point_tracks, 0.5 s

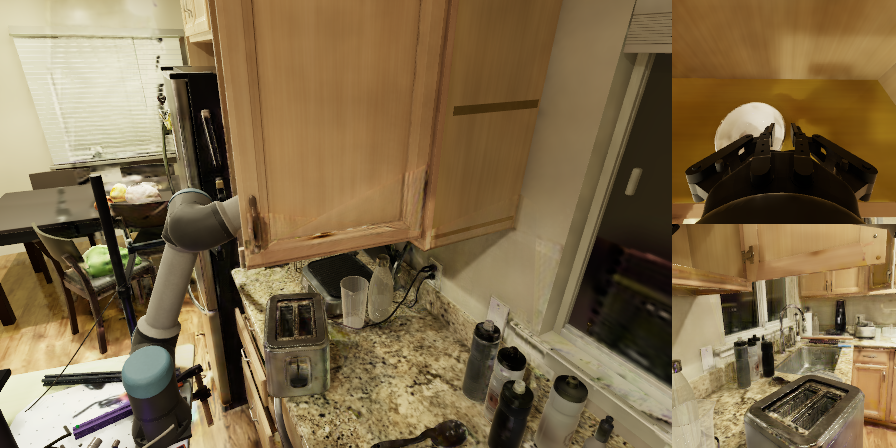R 190 -156 1175, 64 52 57, 43 37 -82, 26. Camera 919, 0 -91 -42
0: (374.6, 150.1, 1.106)
1: (392.7, 172.3, 1.193)
2: (401.0, 176.2, 1.156)

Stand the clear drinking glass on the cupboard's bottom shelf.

0: (367.2, 140.3, 1.083)
1: (386.2, 163.7, 1.170)
2: (394.5, 167.4, 1.133)
